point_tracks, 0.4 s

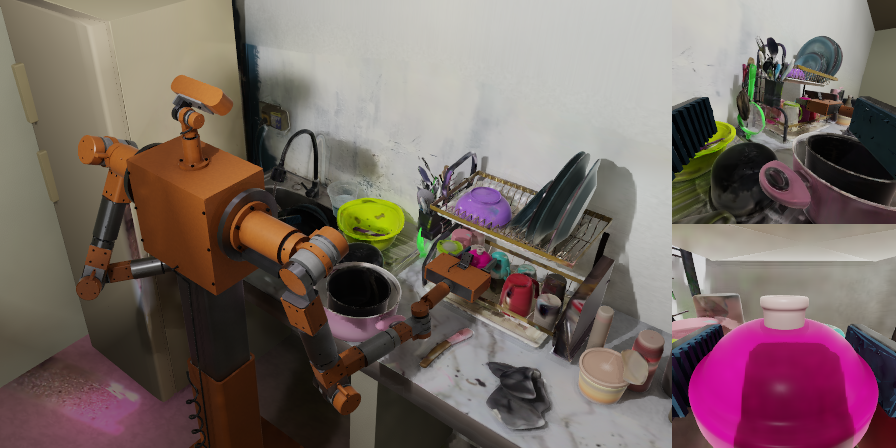R 410 95 1874, 67 -44 60, 74 37 -56, 76. L -115 7 1913, 98 -18 -4, 5 46 -89, 87. Camera 1451, 0 -83 -56
0: (456.3, 277.6, 1.802)
1: (465.5, 250.4, 1.900)
2: (494.6, 264.1, 1.847)
10: (256.1, 234.1, 1.917)
11: (296.3, 235.2, 1.865)
12: (296.4, 218.2, 1.960)

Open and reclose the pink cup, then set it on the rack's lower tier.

0: (456.2, 279.3, 1.804)
1: (471.3, 255.1, 1.893)
2: (488.4, 263.1, 1.861)
10: (256.1, 234.9, 1.918)
11: (296.4, 236.0, 1.865)
12: (296.4, 219.0, 1.961)
